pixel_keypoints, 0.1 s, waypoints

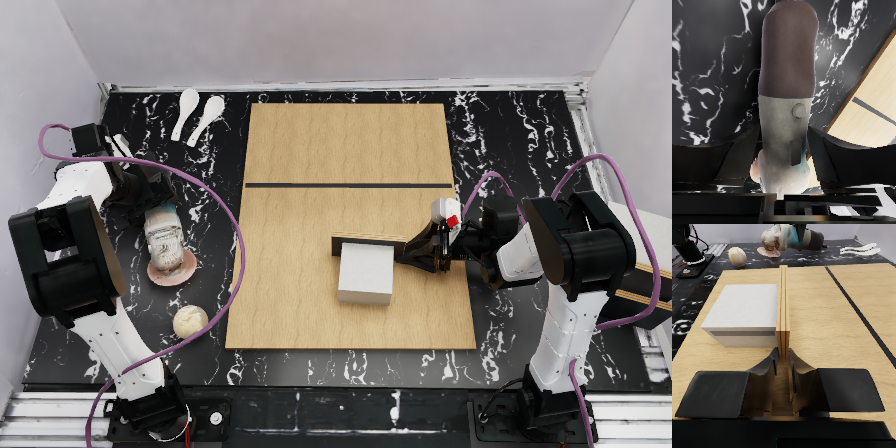R 129 55 1040, -99 -1 15, 9 -85 52, 13. L -351 -29 1073, 13 6 99, 84 -53 -8, 74. Camera 953, 0 -51 -86

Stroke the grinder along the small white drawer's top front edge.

R630545500566549503566536497 L298482504346484500325507500
